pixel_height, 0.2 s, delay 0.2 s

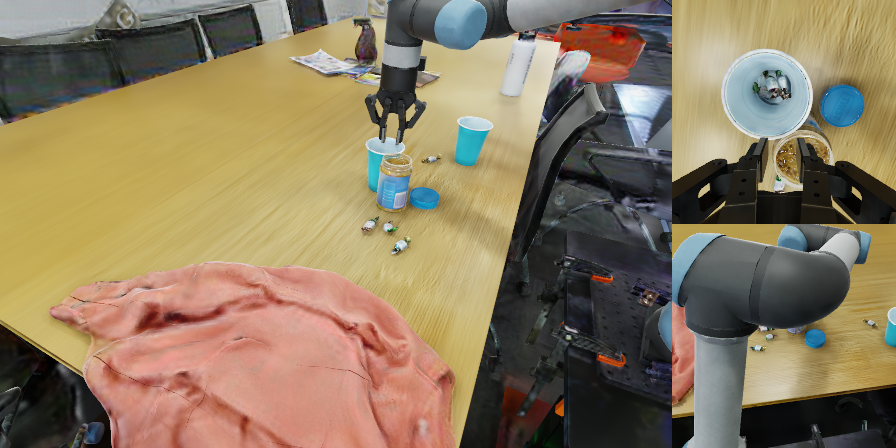R 140 370 838, 0 100 0, 96 -1 -28, 26. Camera 536, 2 60 80, 100 -4 0

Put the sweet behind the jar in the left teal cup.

R404178143501527500520
